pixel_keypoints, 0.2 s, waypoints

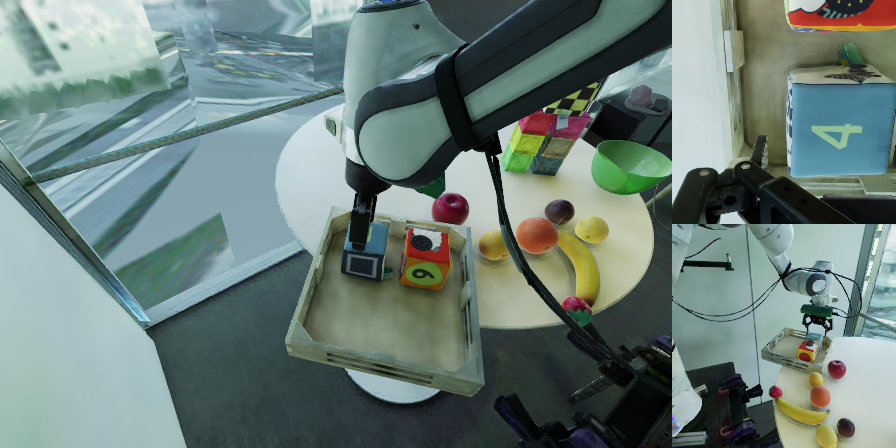R 48 10 584, -2 68 73, -22 71 -67, 88. Camera 518, 0 -69 -72

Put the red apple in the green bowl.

R557396471557455472538513474
